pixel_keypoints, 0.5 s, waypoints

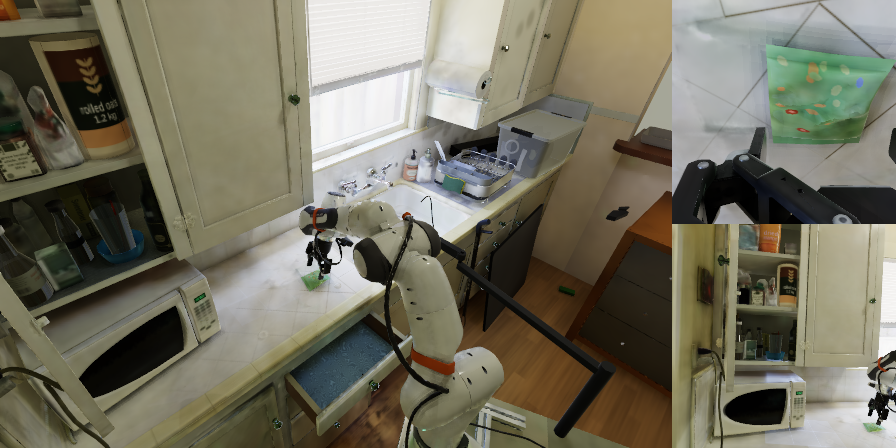R -85 192 1419, -26 87 42, 53 49 -69, 89. Camera 1028, 0 -82 -58

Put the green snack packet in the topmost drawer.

R486546517472571519486598514
